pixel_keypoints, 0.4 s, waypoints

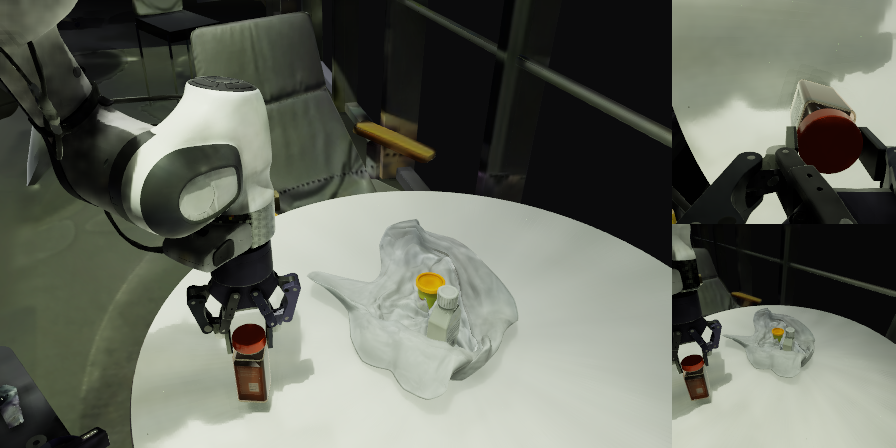R -114 154 734, 0 85 52, 97 -11 19, 45. Camera 648, 0 -85 -53

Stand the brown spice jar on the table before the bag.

R394564489394677498413672487
